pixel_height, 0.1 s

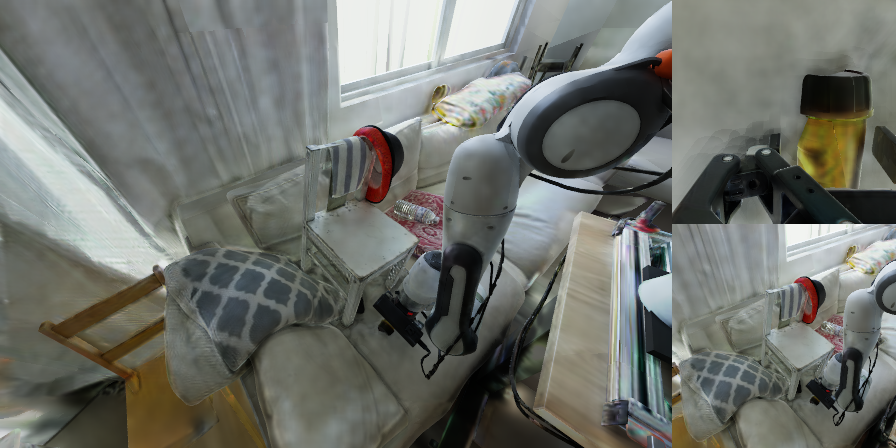R 141 763 321, -21 98 1, -64 -15 75, 68. Camera 790, -4 68 73, 100 6 0

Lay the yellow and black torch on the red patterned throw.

R396320025503502496499
